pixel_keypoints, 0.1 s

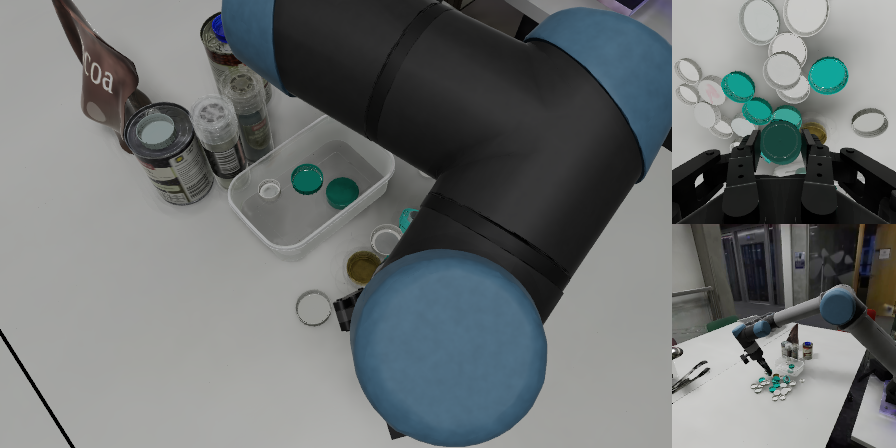R 72 58 486, 10 3 99, -95 30 9, 35. Camera 547, -1 -46 -89

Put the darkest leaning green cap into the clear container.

R587606464587583476566592470
